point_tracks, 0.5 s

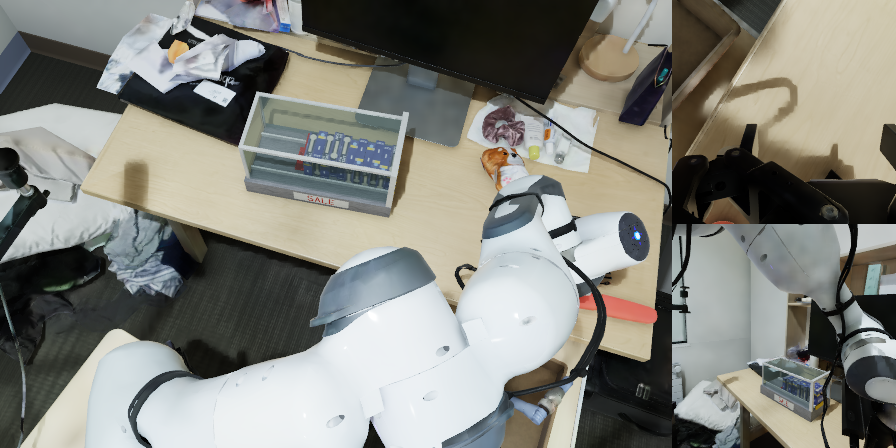R 297 78 1112, -33 18 93, -23 -97 10, 88. Camera 1122, 0 -43 -90
0: (531.2, 256.7, 1.001)
1: (498.0, 291.8, 1.107)
2: (483.5, 237.2, 1.117)

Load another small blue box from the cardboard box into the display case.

0: (515.9, 314.0, 0.963)
1: (507.0, 340.0, 1.075)
2: (477.1, 289.1, 1.087)
